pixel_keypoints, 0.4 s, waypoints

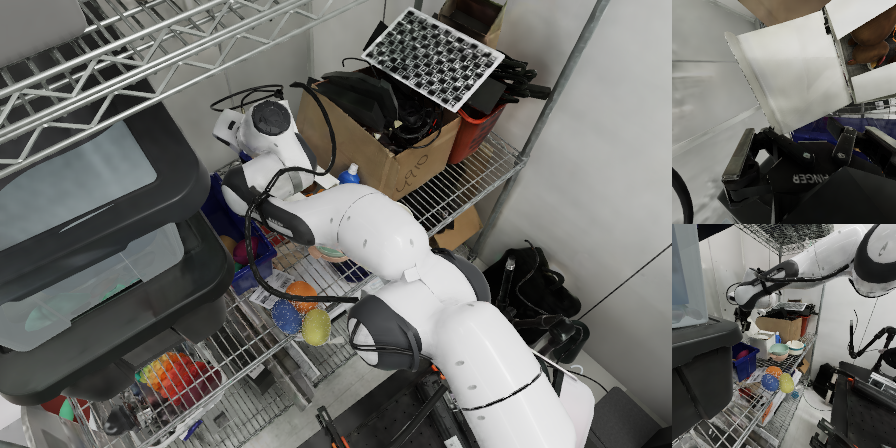R -224 -152 1171, -32 10 94, 33 94 1, 88. Camera 1098, 1 -53 -85

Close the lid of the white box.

R418385485405378491421443482
